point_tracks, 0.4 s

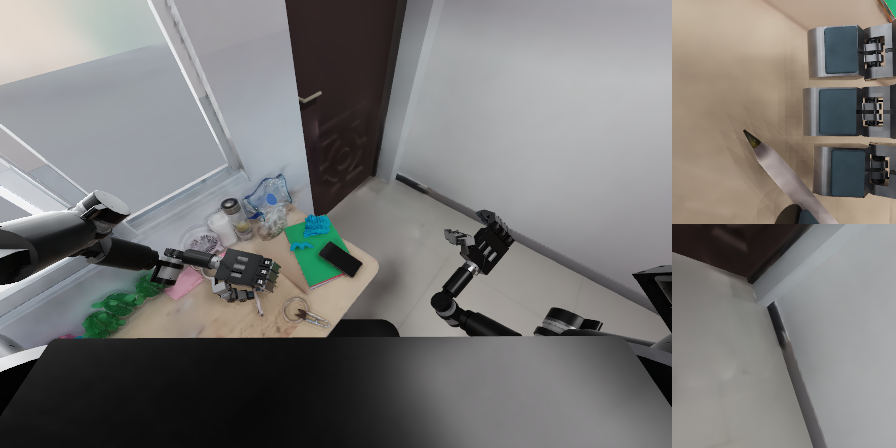R 474 26 870, -18 -8 98, -98 14 -17, 114, tips -112 -40 144, -162 -174 130, -136 -195 131, -109 -214 123. L -271 244 804, -3 57 82, 90 -35 28, 11, tips -110 73 125, -91 90 118, -65 104 117, -43 124 112. Base. Camera 819, -1 -59 -81
0: (486.5, 234.7, 0.753)
1: (475.9, 228.4, 0.881)
2: (444.7, 233.4, 0.859)
3: (-0.112, -0.040, 0.144)
4: (-0.162, -0.174, 0.130)
5: (-0.136, -0.195, 0.131)
6: (-0.109, -0.214, 0.123)
10: (249.5, 280.6, 0.706)
11: (263.5, 291.3, 0.809)
12: (254.7, 295.1, 0.800)
13: (-0.110, 0.073, 0.125)
14: (-0.091, 0.090, 0.118)
15: (-0.065, 0.104, 0.117)
16: (-0.043, 0.124, 0.112)
base: (0.000, 0.000, 0.000)

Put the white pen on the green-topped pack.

10: (249.8, 280.1, 0.706)
11: (263.8, 290.8, 0.809)
12: (255.2, 294.6, 0.800)
13: (-0.110, 0.072, 0.125)
16: (-0.043, 0.123, 0.112)
base: (0.000, 0.000, -0.001)
